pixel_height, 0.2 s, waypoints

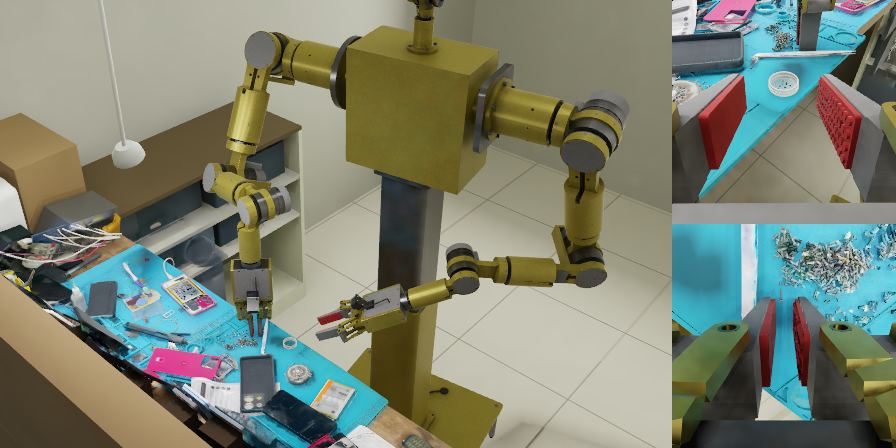R -192 1263 1397, -1 100 2, -100 0 -7, 11. L -29 1218 1354, -90 42 5, 6 1 100, 44. Base. Camera 1283, 0 56 83, 100 0 0

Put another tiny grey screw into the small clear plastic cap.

R256330020500500500501 L323327065500500500502 B500500500
